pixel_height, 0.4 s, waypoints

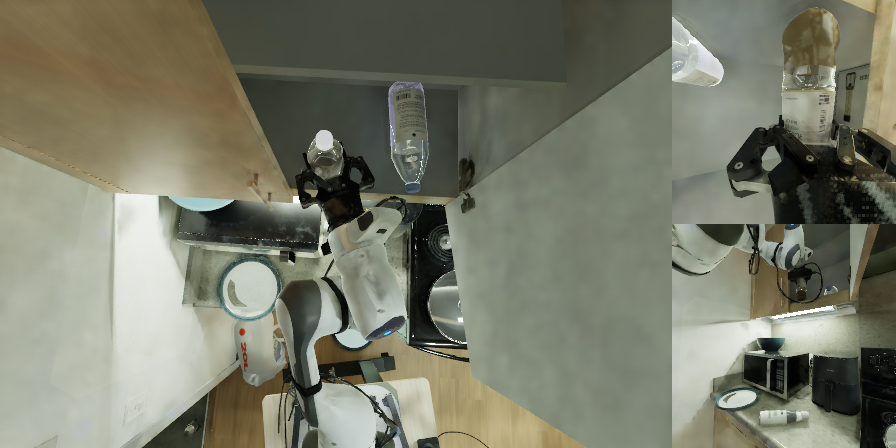R -21 607 255, -29 21 93, -95 0 -30, 66. Camera 1406, 1 98 19, 100 -1 0

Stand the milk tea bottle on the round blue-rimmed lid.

R298215768501470500460
